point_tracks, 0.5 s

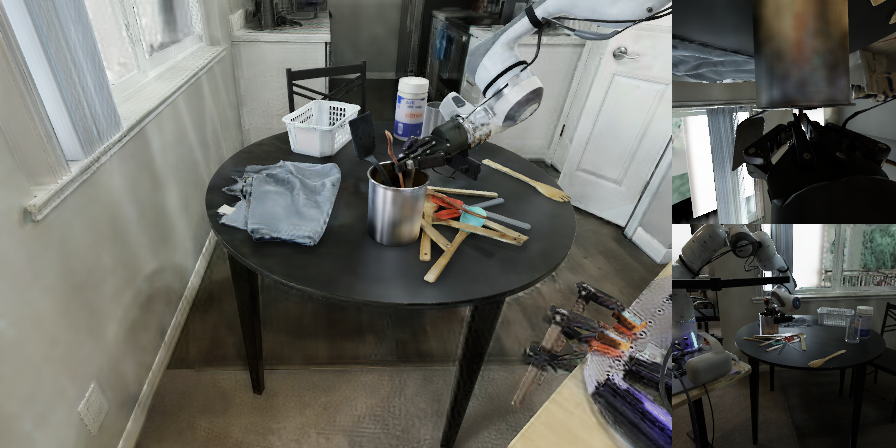R 138 -130 861, -87 47 -15, 40 49 -78, 11. Camera 551, 1 -83 -56
0: (442.9, 141.6, 0.879)
1: (394.5, 162.9, 0.873)
2: (401.8, 168.1, 0.849)

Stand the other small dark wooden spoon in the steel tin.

0: (443.3, 144.5, 0.884)
1: (393.4, 165.5, 0.887)
2: (405.5, 174.5, 0.849)
